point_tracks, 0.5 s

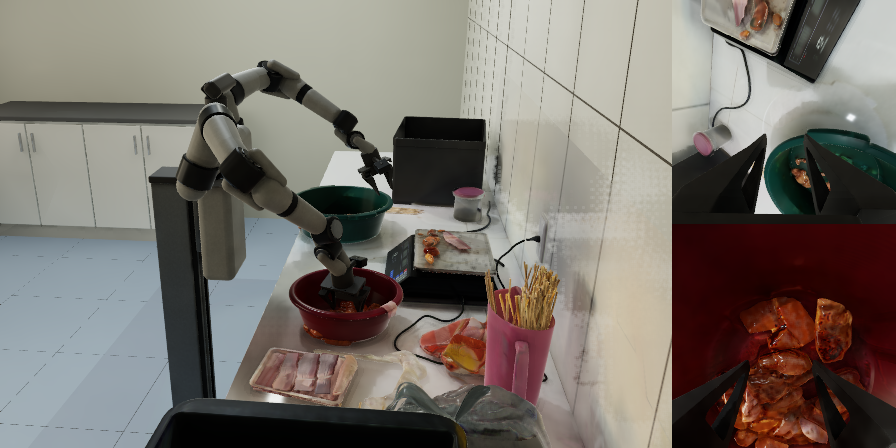R 29 222 1769, 12 82 56, 89 16 -43, 75. L 155 -113 2168, 39 88 27, -89 44 -15, 44. Camera 847, 0 -94 -34
0: (341.7, 272.8, 1.701)
1: (331.0, 304.4, 1.789)
2: (363.4, 312.2, 1.748)
10: (370.2, 155.2, 2.135)
11: (375.4, 193.3, 2.163)
12: (392.9, 184.7, 2.172)

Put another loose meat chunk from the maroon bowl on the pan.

0: (342.2, 276.0, 1.705)
1: (331.8, 307.3, 1.793)
2: (364.9, 314.7, 1.752)
10: (370.2, 155.1, 2.135)
11: (375.3, 193.3, 2.163)
12: (393.1, 184.6, 2.173)
